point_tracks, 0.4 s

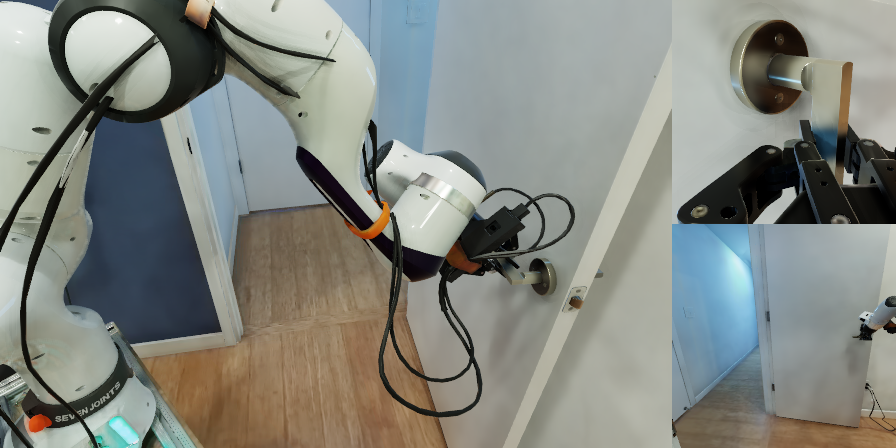R 319 79 729, 75 52 42, -66 66 37, 23. Camera 1411, -3 -83 -56
0: (467.8, 233.7, 0.679)
1: (516.2, 259.3, 0.721)
2: (497.5, 273.3, 0.737)

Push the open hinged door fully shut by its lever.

0: (438.1, 229.4, 0.685)
1: (484.1, 260.7, 0.727)
2: (475.3, 267.0, 0.735)
